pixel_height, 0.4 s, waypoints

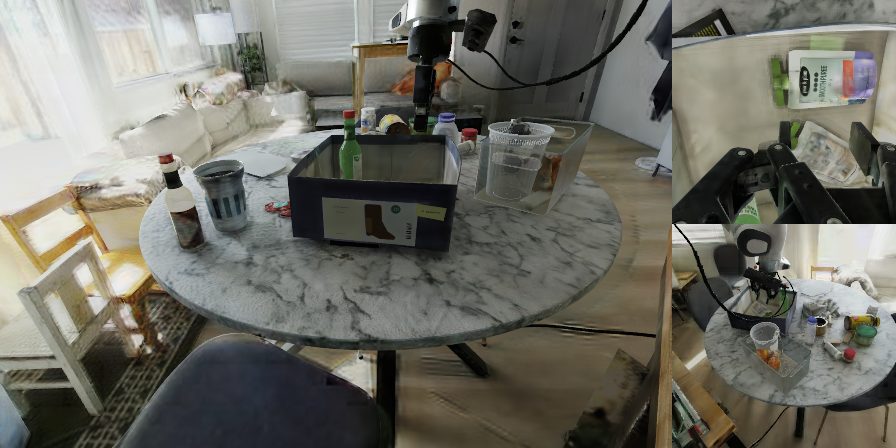R 149 168 658, -11 95 -28, -27 -30 -92, 48. Camera 339, -3 49 87, 100 6 0

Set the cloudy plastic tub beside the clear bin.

R486094221524527484501
